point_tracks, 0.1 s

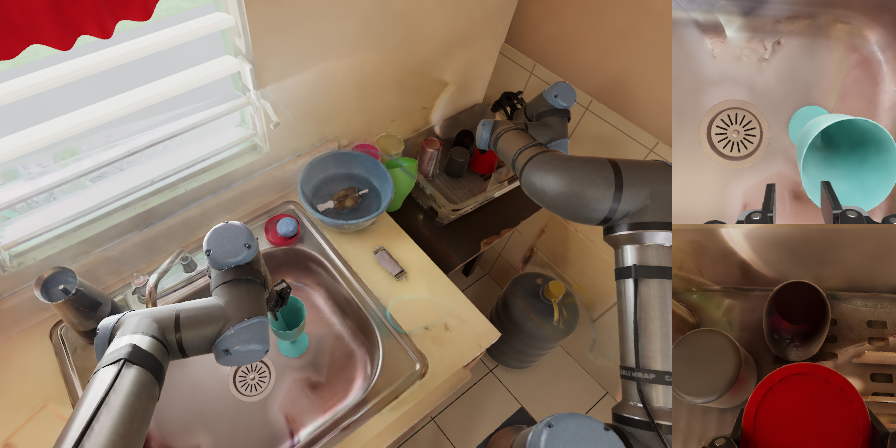R 483 -245 1367, -25 24 94, 82 -47 33, 72. L -142 198 883, 4 55 84, 77 -55 32, 34. Camera 1050, 0 -57 -82
0: (513.5, 129.1, 1.254)
1: (479.2, 152.2, 1.351)
2: (499.7, 140.2, 1.382)
10: (254.9, 297.3, 0.783)
11: (277.1, 312.9, 0.892)
12: (255.4, 329.5, 0.875)

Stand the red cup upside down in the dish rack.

0: (511.6, 134.7, 1.271)
1: (482.3, 154.4, 1.376)
2: (493.7, 147.6, 1.393)
10: (255.0, 297.3, 0.783)
11: (277.0, 313.0, 0.892)
12: (255.3, 329.5, 0.875)
